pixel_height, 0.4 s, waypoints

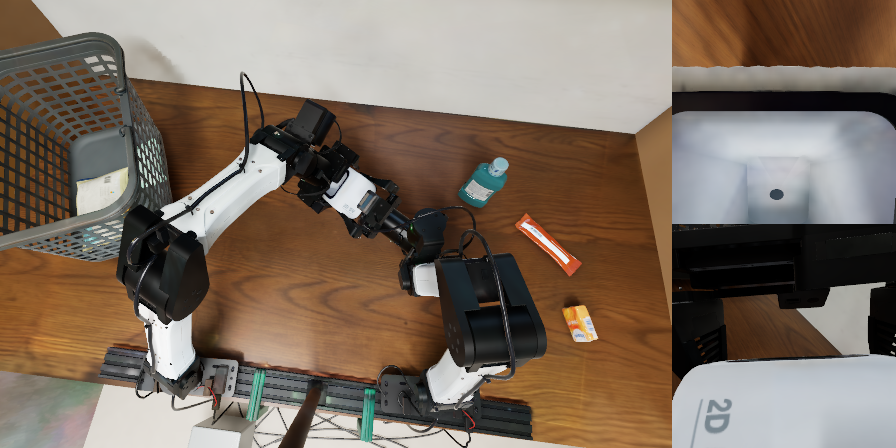R 39 649 317, -75 6 66, 58 -42 70, 88. L 17 668 349, 51 85 14, 58 -45 68, 96. Camera 800, 1 93 36, 100 -1 0

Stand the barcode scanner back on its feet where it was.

R352194151500501501482 L341185131499500500473
